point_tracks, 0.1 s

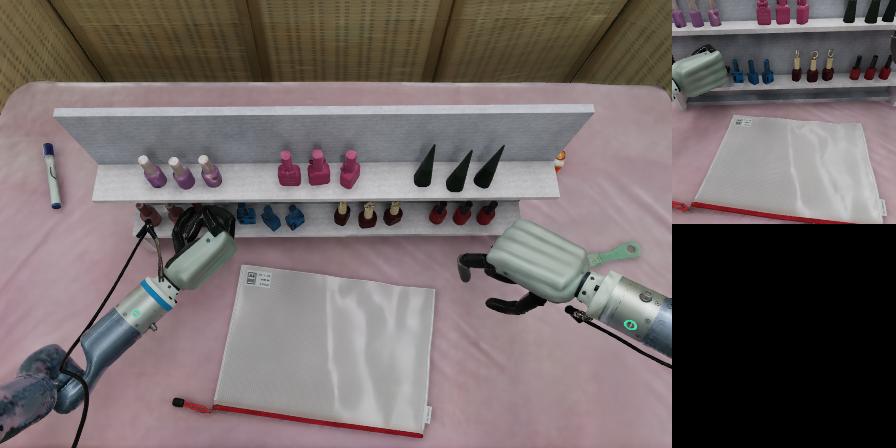R 195 90 669, -58 62 52, -69 -72 8, 36, tips -29 93 115, -47 127 135, -43 80 86, -55 81 70, -70 83 57. L -218 -27 788, -27 -70 67, 96 -27 10, 10, tips 4 96 113, 21 111 136, 25 80 89, 38 82 73, 54 83 61. Camera 857, 0 -36 -93
0: (553.2, 236.1, 0.606)
1: (495.7, 305.5, 0.667)
2: (466.2, 275.5, 0.671)
3: (-0.029, 0.093, 0.115)
4: (-0.047, 0.127, 0.135)
5: (-0.043, 0.080, 0.086)
6: (-0.055, 0.081, 0.070)
7: (-0.070, 0.083, 0.057)
10: (205.8, 263.7, 0.708)
11: (208.1, 204.5, 0.789)
12: (189.7, 209.5, 0.787)
13: (0.004, 0.096, 0.113)
14: (0.021, 0.111, 0.136)
15: (0.025, 0.080, 0.089)
16: (0.038, 0.082, 0.073)
17: (0.054, 0.083, 0.061)

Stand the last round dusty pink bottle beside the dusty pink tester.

0: (553.0, 236.1, 0.606)
1: (497.8, 307.6, 0.666)
2: (464.1, 273.6, 0.671)
3: (-0.029, 0.094, 0.115)
10: (205.0, 264.6, 0.709)
11: (214.0, 203.9, 0.792)
12: (182.6, 212.4, 0.787)
13: (0.005, 0.095, 0.115)
14: (0.022, 0.118, 0.139)
